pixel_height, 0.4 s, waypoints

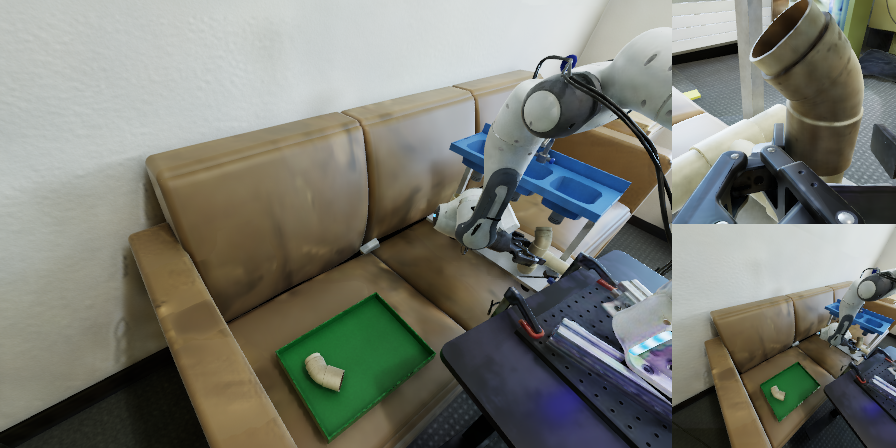R 677 684 697, 96 21 -19, -19 -6 -98, 67. Camera 820, 5 66 75, 100 -7 0

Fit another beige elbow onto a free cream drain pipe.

R539251141501499499499
